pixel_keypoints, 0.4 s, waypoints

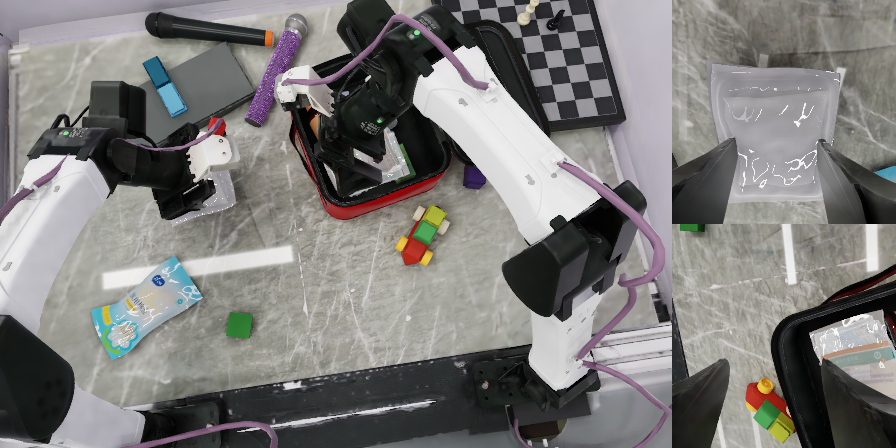R 5 -82 626, -60 44 67, -3 -84 54, 74. L -229 -62 713, 47 4 88, 32 93 -21, 62. Camera 767, -1 -20 -98

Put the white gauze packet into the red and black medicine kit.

R561373492484464451493402472 L299443458371497458365428459
